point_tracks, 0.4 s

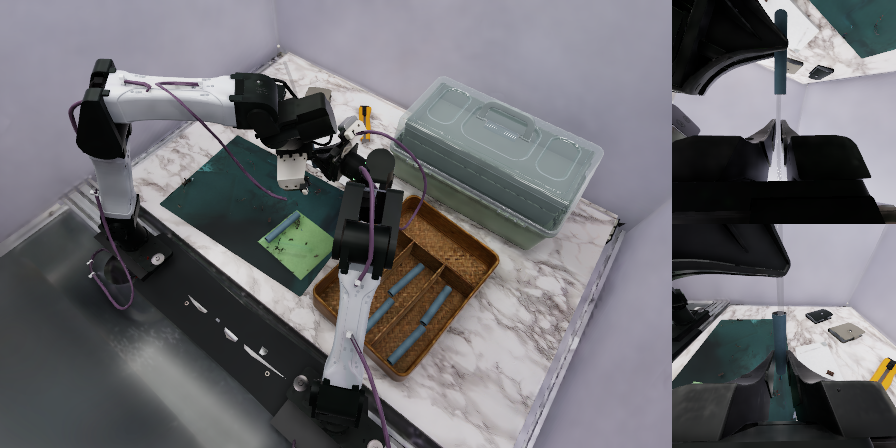R -48 -167 915, -81 -55 20, 58 -70 41, 17. L -73 -220 833, 18 -16 97, -98 6 19, 6. Camera 831, 0 -52 -85
0: (357.4, 180.1, 0.891)
1: (311.0, 157.9, 0.908)
2: (320.4, 148.2, 0.923)
10: (285.2, 114.7, 0.717)
11: (296.4, 122.0, 0.836)
12: (308.1, 120.6, 0.831)

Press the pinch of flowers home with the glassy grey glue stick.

0: (357.4, 180.0, 0.889)
1: (311.9, 156.8, 0.907)
2: (319.5, 148.9, 0.919)
10: (275.7, 96.3, 0.686)
11: (290.1, 106.9, 0.805)
12: (299.4, 105.7, 0.801)
